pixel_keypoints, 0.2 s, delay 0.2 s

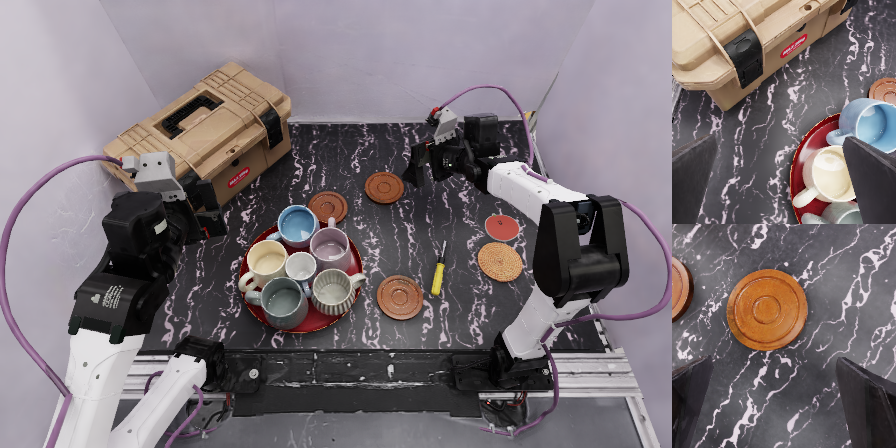R 206 -139 909, -54 -26 80, 82 -39 43, 91. L -265 -26 661, -11 -61 79, 99 -15 2, 92. Camera 852, -3 -51 -86

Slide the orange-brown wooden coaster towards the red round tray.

R606401562554428534573395550
